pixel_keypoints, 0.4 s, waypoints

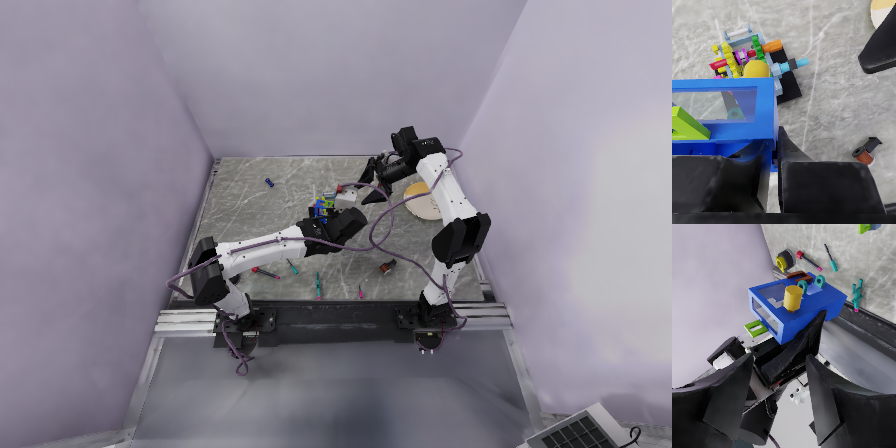R 73 -91 799, -82 33 46, 55 64 53, 54. L 18 -8 846, 15 -46 88, 98 18 -8, 6. Camera 937, 2 -53 -85

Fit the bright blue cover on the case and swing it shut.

R560432500518445503529467497 L504526475514490466508488465
